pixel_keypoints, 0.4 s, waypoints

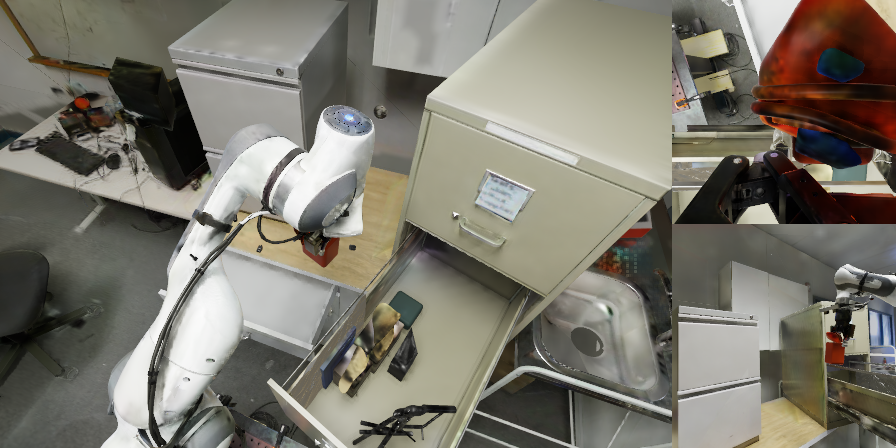R -14 37 751, -8 52 85, 62 -64 45, 57. Camera 1110, 0 -63 -77

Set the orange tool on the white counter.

R449451660440501648450489624
